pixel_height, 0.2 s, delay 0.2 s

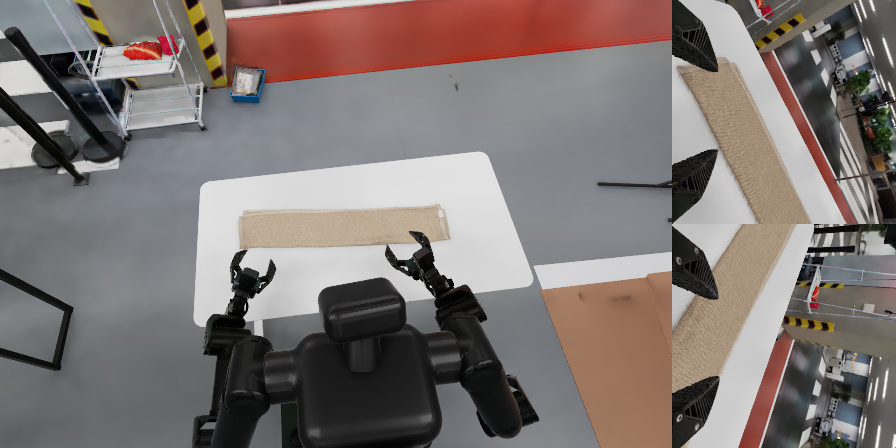R 178 1206 596, -41 31 86, 86 -18 48, 83. L -288 1242 557, 15 36 92, 90 33 -27, 83. Camera 1348, -2 88 47, 100 2 0

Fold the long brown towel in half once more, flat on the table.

R401236121486482471489 L266250093481520523488
